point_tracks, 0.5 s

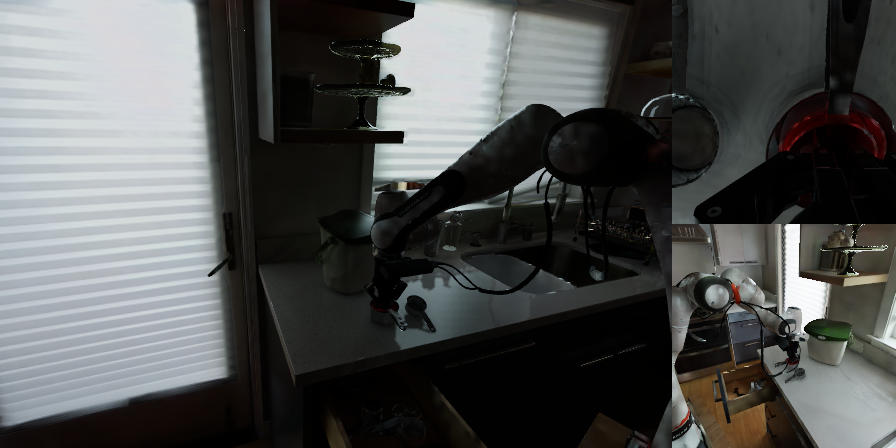R 140 248 942, -2 96 27, -94 8 -34, 6. Camera 543, 3 -96 -29
0: (386.8, 271.4, 0.911)
1: (388.4, 309.1, 0.947)
2: (380.3, 310.6, 0.938)

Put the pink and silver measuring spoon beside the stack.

0: (387.4, 271.2, 0.909)
1: (388.3, 308.2, 0.948)
2: (380.2, 309.7, 0.940)
